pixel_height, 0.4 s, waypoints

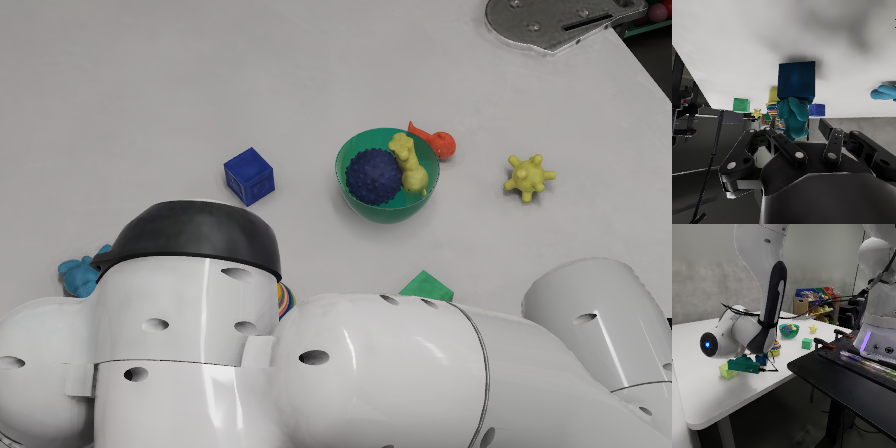R -180 1043 567, 53 45 72, -81 3 58, 77. Camera 1135, 0 82 57, 100 0 0

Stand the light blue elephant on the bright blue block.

R164332144496498500500
